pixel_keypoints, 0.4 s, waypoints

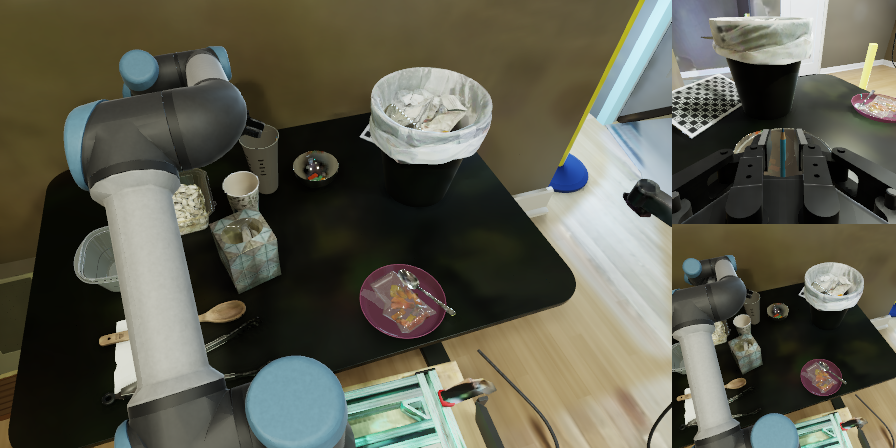R -197 -232 1097, 95 28 15, -12 74 -66, 22. Camera 866, 0 -66 -75

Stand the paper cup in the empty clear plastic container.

R332334435388350468380383440
